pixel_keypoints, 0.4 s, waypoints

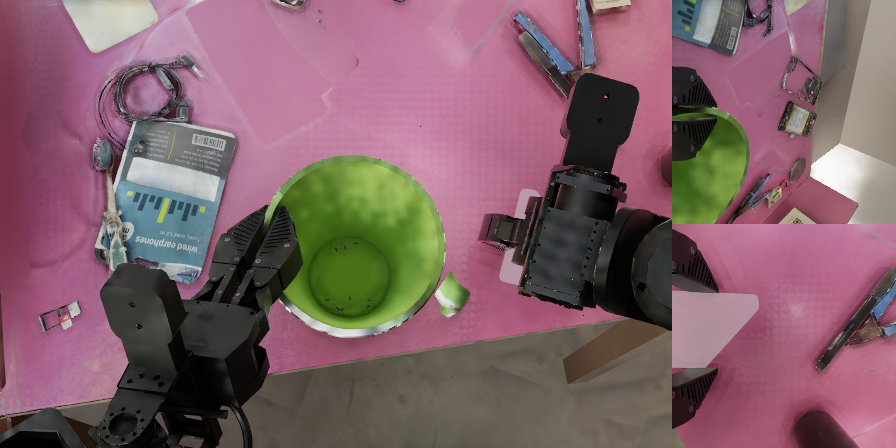R 195 22 1032, 6 5 100, 96 27 -8, 71. L -53 3 950, 30 -65 70, 94 9 -32, 9. Camera 1026, 0 -25 -97

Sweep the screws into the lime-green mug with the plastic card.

R728530500668520500752554500 L386654506449508507427505504
